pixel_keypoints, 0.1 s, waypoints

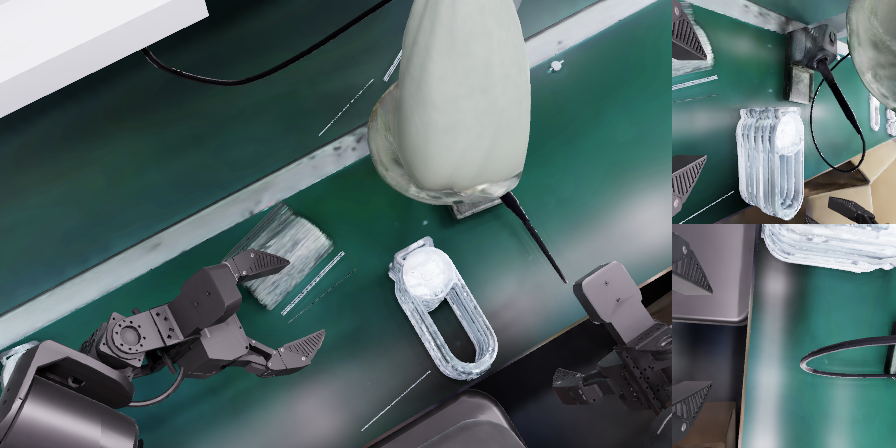R 310 163 995, -9 10 99, 83 -54 13, 82. L -40 89 957, 66 -17 73, 46 86 -22, 86. Camera 1051, 0 -28 -96

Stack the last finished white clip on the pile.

R799710500721736500787665500 L324685505427701508383578507
